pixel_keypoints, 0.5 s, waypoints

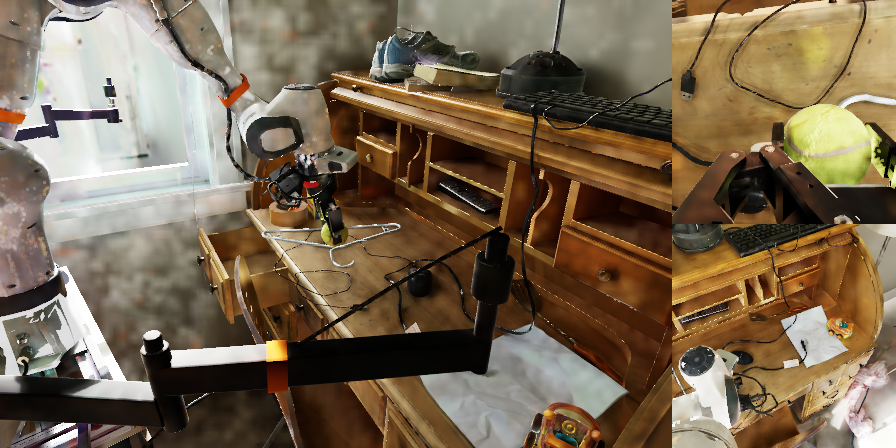R -8 25 1052, 18 87 46, -33 -38 86, 62. Camera 751, 0 -91 -41

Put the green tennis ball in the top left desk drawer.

R424421620437488634432480596
